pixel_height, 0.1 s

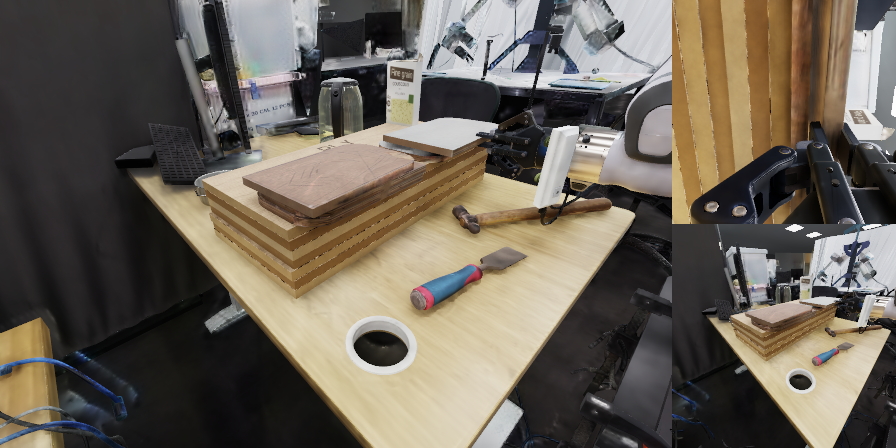R 300 204 680, -68 3 73, -1 -100 3, 15. Camera 357, -2 50 86, 100 4 0

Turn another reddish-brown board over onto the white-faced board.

R480138154503499501485
